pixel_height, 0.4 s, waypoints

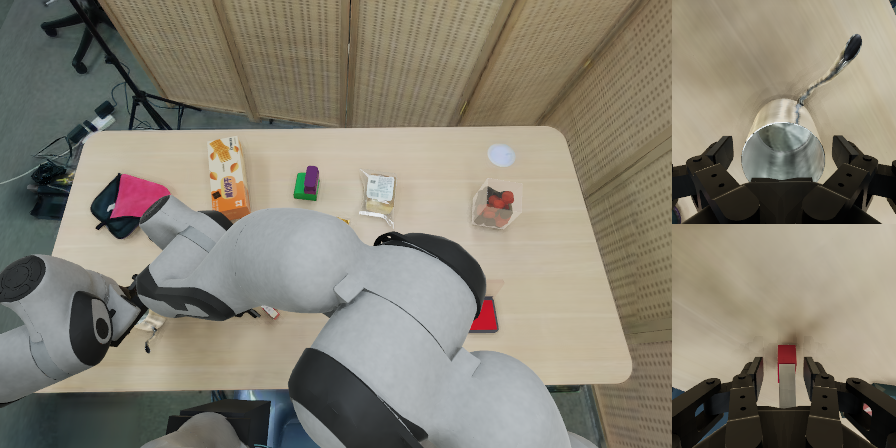R -173 842 142, 43 83 -35, 64 0 77, 36. L -432 815 119, 0 100 0, -54 0 -84, 85. Camera 879, 0 93 37, 100 0 0

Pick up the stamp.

R263304040501500500464 L140312064500500500499
